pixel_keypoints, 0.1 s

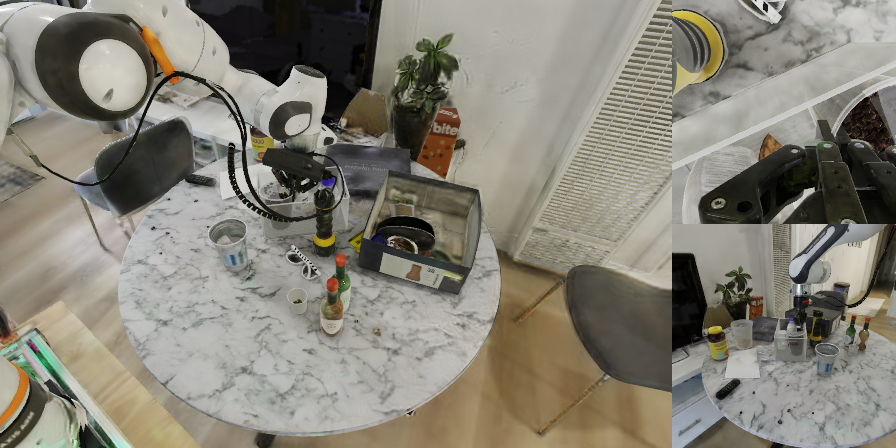R -118 -76 987, -18 72 67, -95 -30 6, 4. Camera 762, 2 -72 -70

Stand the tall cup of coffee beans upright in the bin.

R465404508463458512458455511
